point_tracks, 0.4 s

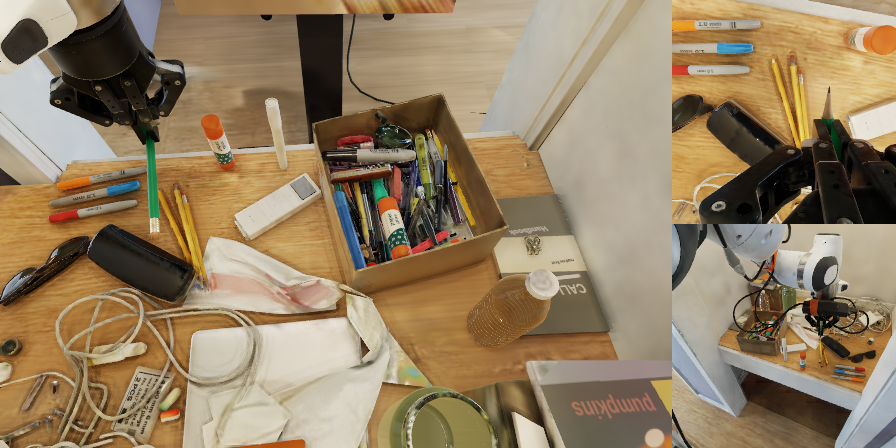R -219 -109 478, -4 42 91, 97 -21 14, 8. Camera 553, 0 -45 -89
0: (97.1, 46.4, 0.369)
1: (134.7, 132.2, 0.476)
2: (159.5, 127.9, 0.480)

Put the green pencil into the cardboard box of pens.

0: (96.7, 35.4, 0.365)
1: (142.8, 123.0, 0.474)
2: (160.8, 119.2, 0.476)
